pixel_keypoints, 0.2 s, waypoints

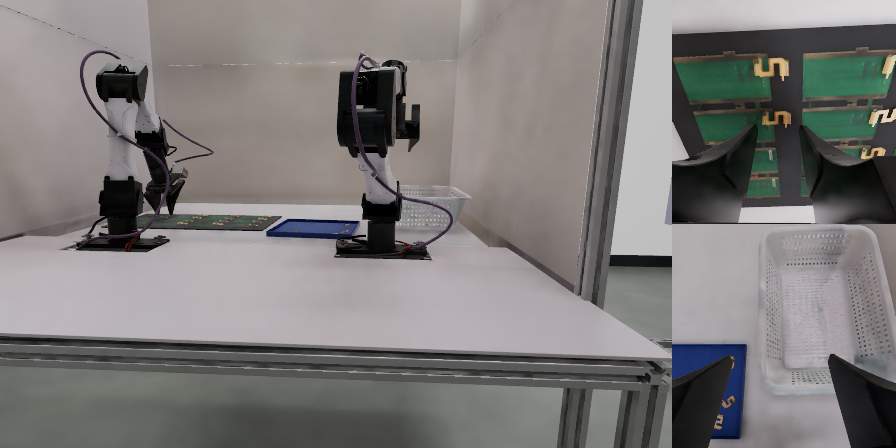R 149 -214 1093, 14 26 96, 99 3 -15, 94. L -557 -46 1305, 6 84 54, 99 2 -13, 44. Camera 226, 0 -98 -18

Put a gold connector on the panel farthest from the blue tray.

R554351500535383499574383500 L323415487343466488328466491
